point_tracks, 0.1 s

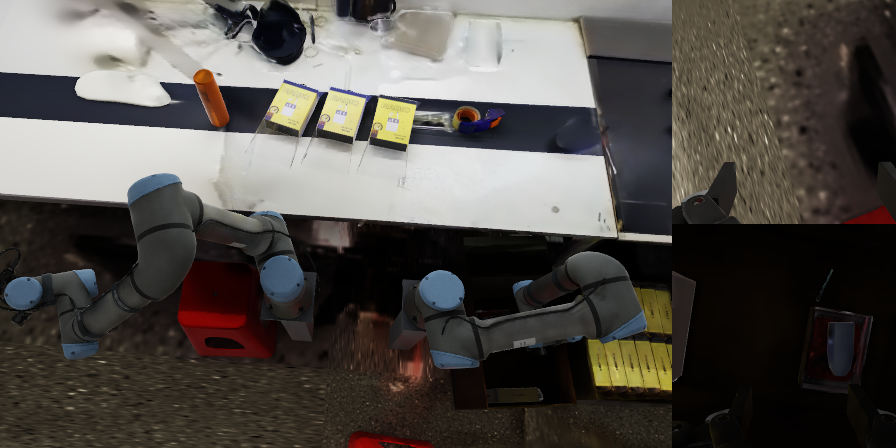R 734 447 1844, -16 32 93, -21 -94 28, 62. L -877 227 1377, -46 21 87, 39 -83 40, 88. Camera 1475, 0 -37 -93
0: (541.1, 335.2, 1.732)
1: (527.0, 348.8, 1.832)
2: (520.2, 327.7, 1.855)
10: (31.7, 298.7, 1.274)
11: (47.6, 285.2, 1.399)
12: (24.0, 318.2, 1.356)

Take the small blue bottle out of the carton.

0: (530.7, 330.1, 1.840)
1: (517.2, 340.4, 1.947)
2: (511.8, 320.4, 1.963)
10: (31.6, 298.7, 1.273)
11: (47.5, 285.3, 1.399)
12: (23.9, 318.3, 1.356)
